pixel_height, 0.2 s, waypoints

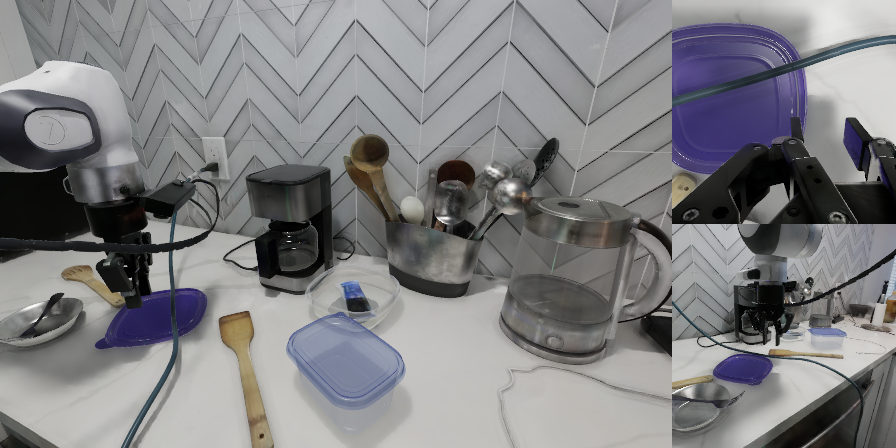R -335 298 468, 1 100 -4, 17 -4 -98, 36. Camera 400, -1 36 93, 100 3 0

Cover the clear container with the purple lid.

R139312065505497501501
